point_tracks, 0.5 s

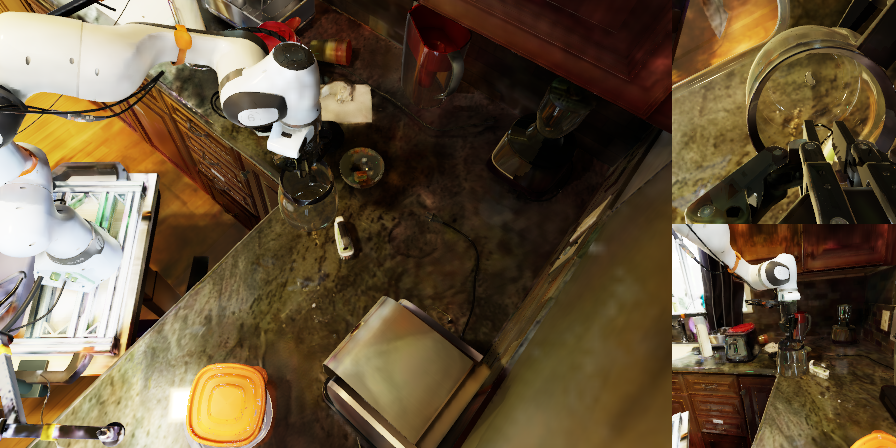R -75 -125 1057, -2 45 89, 92 -35 19, 17. Camera 1446, 0 -45 -90
0: (301.3, 138.5, 0.950)
1: (296.5, 173.0, 1.053)
2: (311.4, 167.7, 1.060)

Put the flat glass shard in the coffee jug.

0: (303.6, 159.2, 1.018)
1: (302.6, 188.4, 1.123)
2: (310.1, 185.6, 1.127)
